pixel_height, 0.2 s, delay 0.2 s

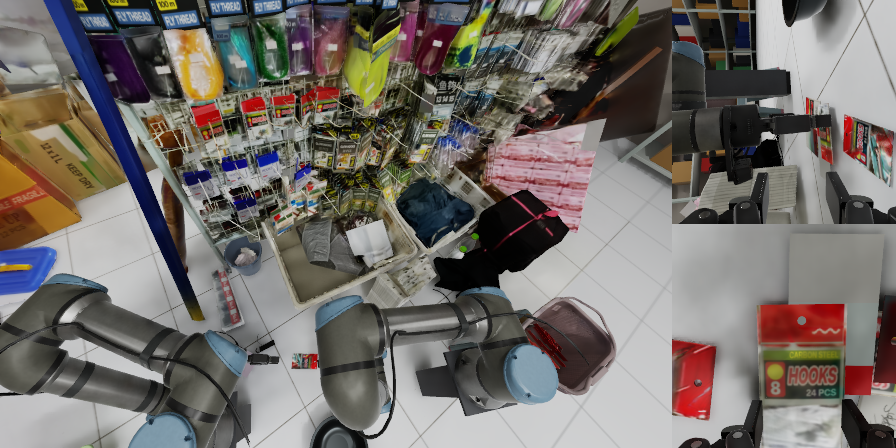R 94 1233 97, -1 100 -2, 99 1 16, 59. L -136 1135 98, 98 17 -1, -17 98 0, 44. Camera 1250, 7 84 54, 100 -8 0

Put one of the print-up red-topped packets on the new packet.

R334363023500500500490 L276360114500500500499
